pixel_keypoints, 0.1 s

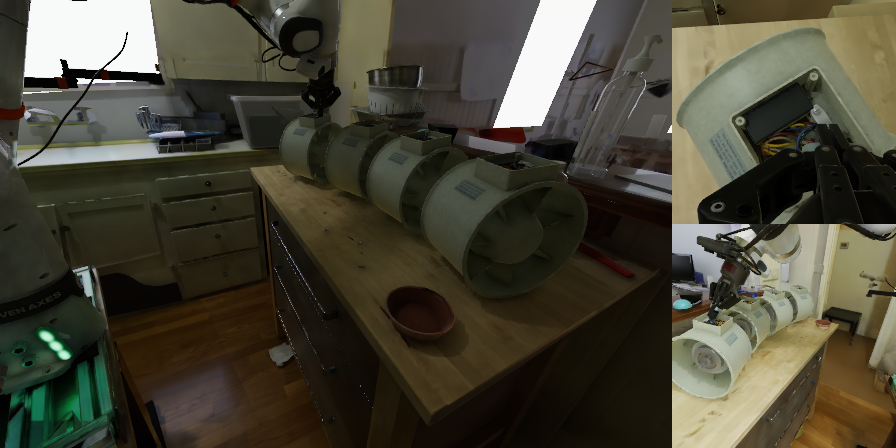R -53 -370 915, -8 48 87, 96 -20 20, 5. Camera 321, 3 -89 -45

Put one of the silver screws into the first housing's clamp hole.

R490285503483335502487336500
